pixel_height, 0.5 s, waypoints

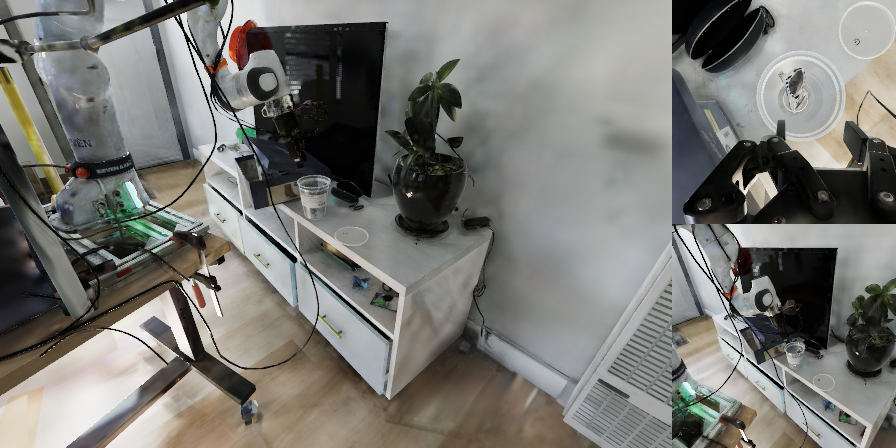R -115 361 1025, 30 95 -3, -8 -1 -100, 59. Camera 772, 0 51 86, 100 0 0

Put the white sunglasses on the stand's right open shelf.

R308169385501498499499
